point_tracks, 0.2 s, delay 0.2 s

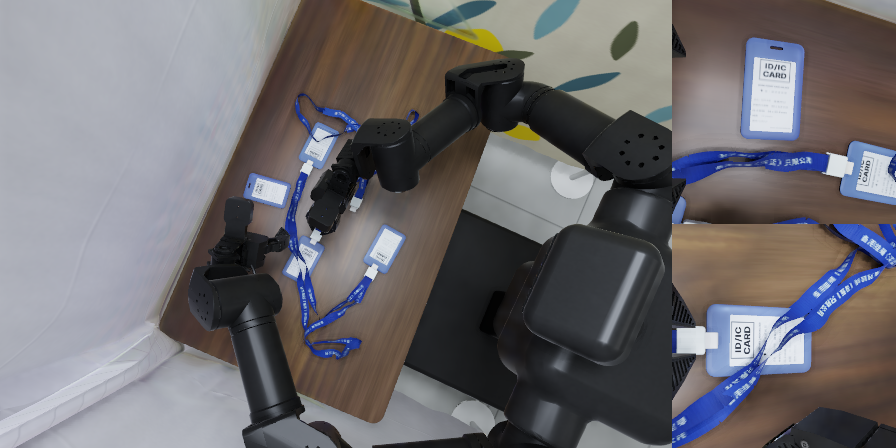R -38 6 1053, -23 50 83, -89 -46 4, 18. L -169 11 1015, 8 -26 96, 98 21 -2, 82. Camera 1110, 0 -10 -99
0: (330.9, 198.6, 0.953)
1: (327.0, 230.0, 1.052)
2: (312.8, 222.7, 1.054)
10: (248.9, 244.7, 0.900)
11: (284.4, 233.3, 1.014)
12: (241.4, 224.3, 1.016)

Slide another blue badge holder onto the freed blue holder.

0: (329.6, 203.2, 0.985)
1: (328.7, 240.0, 1.074)
2: (305.8, 228.0, 1.078)
10: (248.8, 244.8, 0.900)
11: (284.5, 233.4, 1.014)
12: (241.2, 224.2, 1.016)
